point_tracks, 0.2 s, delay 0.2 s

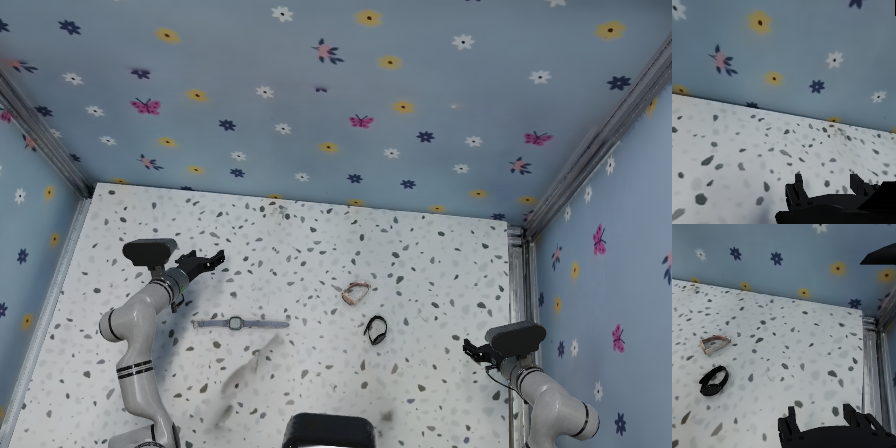R 312 248 1179, -15 -15 98, 97 -19 12, 62. L -294 72 1263, 22 -31 93, 97 -3 -24, 62. Camera 1305, 2 -43 -90
0: (509.5, 363.8, 1.062)
1: (465.3, 345.5, 1.174)
2: (501.9, 337.2, 1.184)
10: (180.8, 276.6, 1.152)
11: (222.7, 255.4, 1.253)
12: (189.5, 255.8, 1.273)

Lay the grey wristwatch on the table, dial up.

10: (188.8, 281.3, 1.149)
11: (228.1, 261.6, 1.255)
12: (196.3, 271.5, 1.274)
